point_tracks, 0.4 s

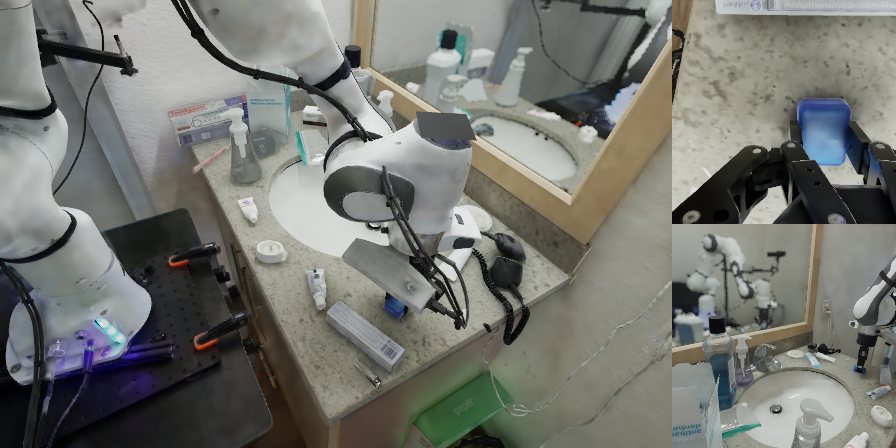R 115 139 659, -3 72 69, -74 -48 47, 37. Camera 570, 3 -72 -69
0: (410.4, 257.0, 0.576)
1: (412.4, 309.7, 0.646)
2: (386.7, 291.6, 0.673)

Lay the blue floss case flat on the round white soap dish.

0: (411.5, 248.6, 0.563)
1: (404.7, 297.4, 0.641)
2: (395.3, 290.8, 0.651)
